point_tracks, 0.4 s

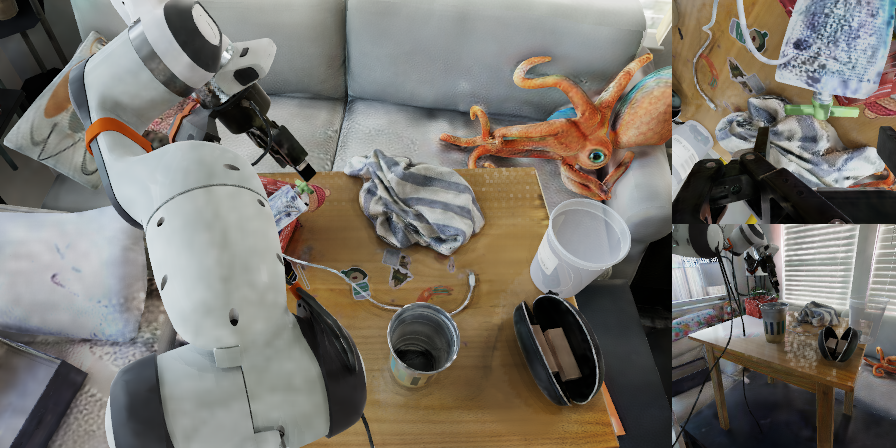R -60 -85 849, 54 61 59, -50 -33 80, 80. Camera 800, 1 -54 -84
0: (249.7, 114.3, 0.779)
1: (312.7, 177.9, 0.809)
2: (284.3, 162.3, 0.889)

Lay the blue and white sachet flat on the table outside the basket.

0: (248.9, 115.2, 0.779)
1: (311.7, 179.0, 0.810)
2: (283.5, 163.1, 0.890)
